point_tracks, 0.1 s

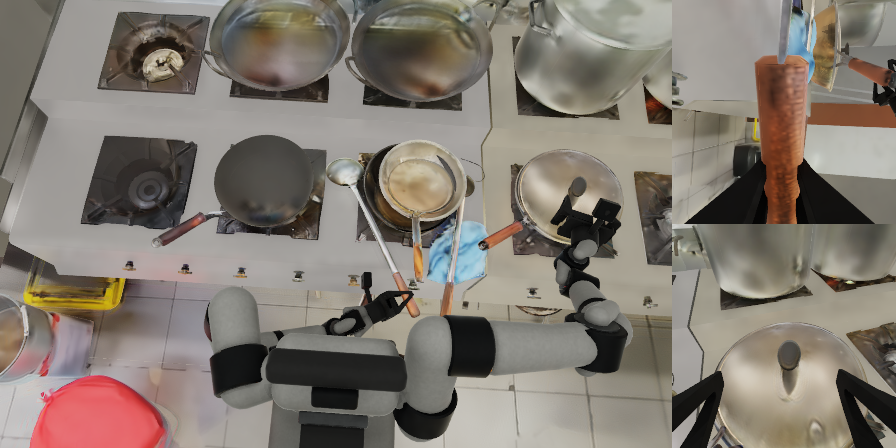R 607 -45 1133, 32 -74 59, 94 32 -11, 88. L 204 201 1310, 88 -37 29, 16 -36 -92, 16. Camera 1286, 0 -35 -94
0: (584.6, 243.3, 1.062)
1: (562.8, 198.5, 1.138)
2: (607.3, 212.6, 1.127)
10: (371.7, 313.5, 1.275)
11: (410.2, 293.9, 1.294)
12: (406.4, 296.6, 1.327)

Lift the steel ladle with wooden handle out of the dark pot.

0: (584.7, 243.2, 1.062)
1: (562.6, 198.4, 1.138)
2: (607.6, 212.6, 1.126)
10: (367.1, 312.6, 1.272)
11: (405.5, 294.7, 1.297)
12: (403.4, 296.2, 1.316)
